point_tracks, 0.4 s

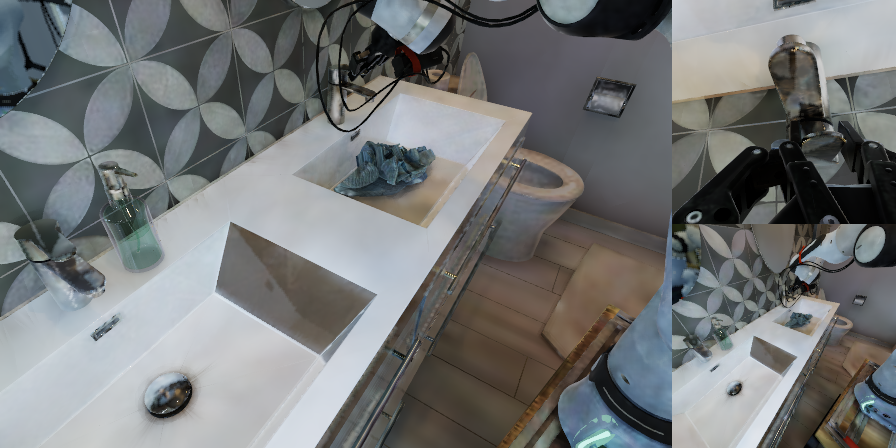R 54 -365 989, -47 28 84, -72 43 -54, 30. Camera 518, 1 -76 -65
0: (386.1, 41.7, 0.888)
1: (365.1, 71.7, 1.002)
2: (350.8, 76.3, 0.975)

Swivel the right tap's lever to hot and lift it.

0: (363.3, 31.1, 0.864)
1: (352.1, 67.7, 0.978)
2: (344.6, 68.8, 0.971)
